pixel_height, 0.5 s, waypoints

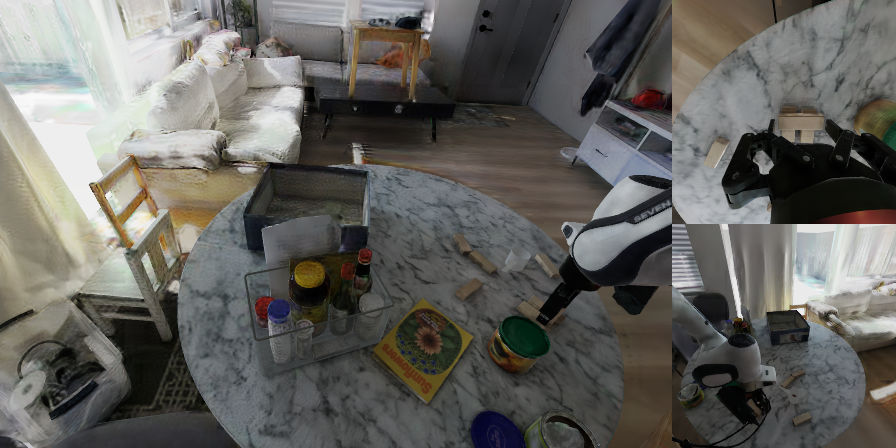R 521 574 442, 0 100 0, -80 0 -60, 89. Camera 600, 4 63 78, 100 -7 0

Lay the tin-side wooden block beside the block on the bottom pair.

R515290055500500500499
